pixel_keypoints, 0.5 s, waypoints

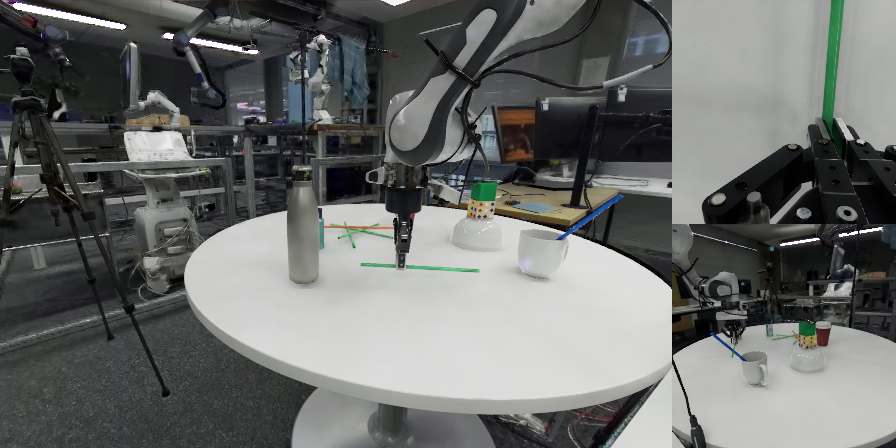R 139 84 704, 0 97 24, -12 24 -96, 7. Camera 312, 1 -97 -26

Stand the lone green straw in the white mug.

R569467485566545493567553484
